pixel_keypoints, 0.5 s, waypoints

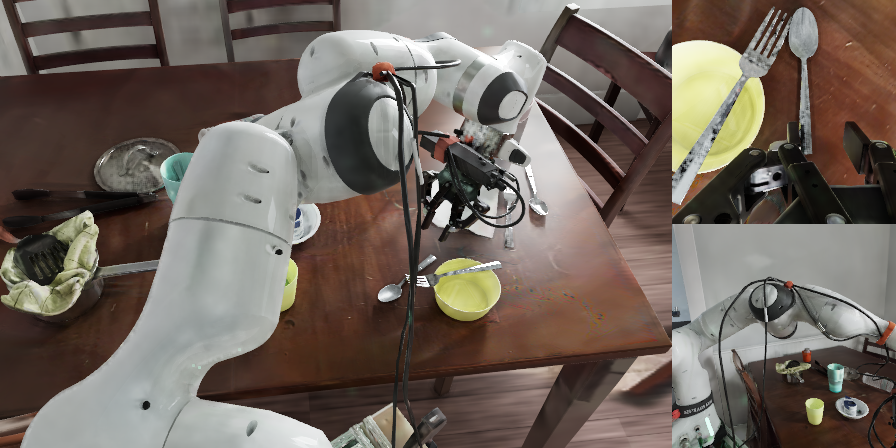R 183 11 1069, -36 84 40, -72 -53 46, 39. Camera 876, 1 -68 -73

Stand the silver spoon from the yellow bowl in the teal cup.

R633432530616529521589501523
